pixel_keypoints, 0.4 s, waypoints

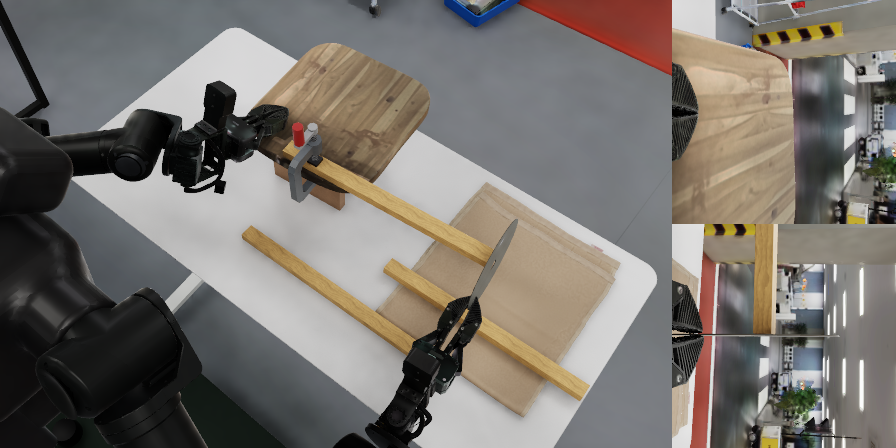R 235 136 1230, 56 -71 43, 83 45 -33, 2. L -105 -220 1407, 61 -43 67, 77 54 -36, 0. Camera 1270, -1 -54 -84

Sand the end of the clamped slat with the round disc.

R603684468632596469641604470 L406368501451340501444333501
